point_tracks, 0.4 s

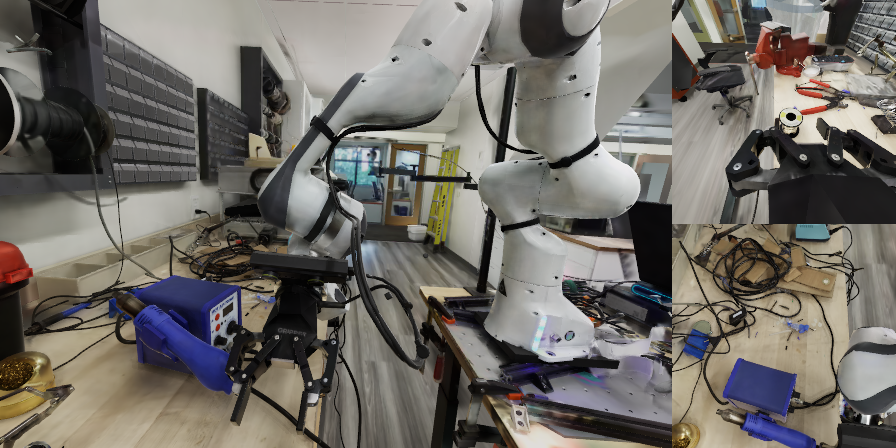R -76 222 299, -11 64 -76, -99 -8 7, 69. Camera 361, 5 -98 -19
0: (293.0, 323.4, 0.391)
1: (307.5, 427.6, 0.296)
2: (230.2, 417.0, 0.302)

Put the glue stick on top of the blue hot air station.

0: (297.2, 314.9, 0.395)
1: (314.5, 414.5, 0.302)
2: (239.0, 406.1, 0.307)
